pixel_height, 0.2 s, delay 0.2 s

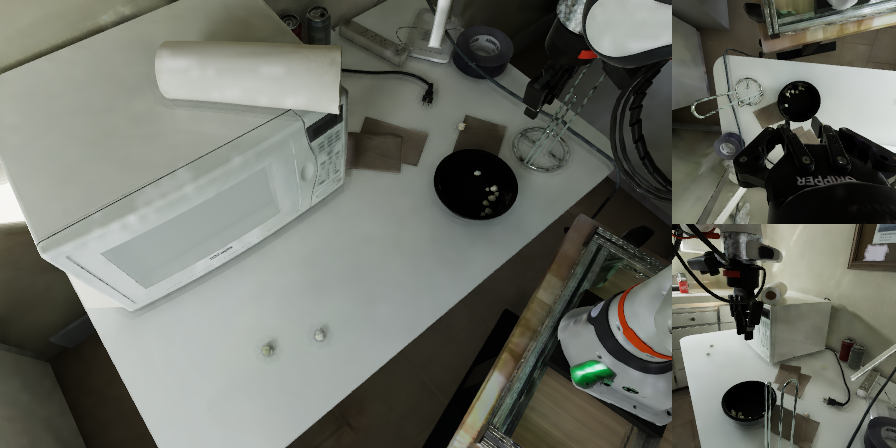R 344 560 508, 4 100 1, -74 3 -68, 43. Camera 864, 0 89 45, 100 0 0

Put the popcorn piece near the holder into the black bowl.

R508129284499502505501
